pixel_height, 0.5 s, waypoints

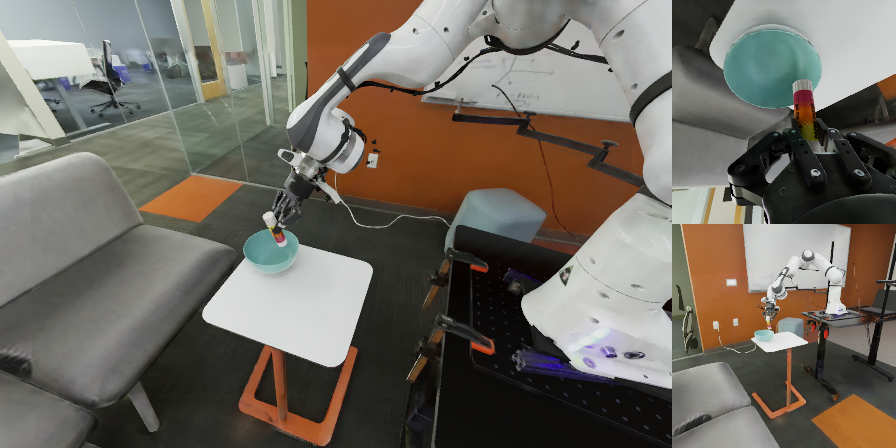R -146 437 543, -49 80 -33, 49 -6 -87, 29. Camera 608, 3 61 79, 100 -5 0

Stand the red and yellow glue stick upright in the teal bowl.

R271233124491497529471
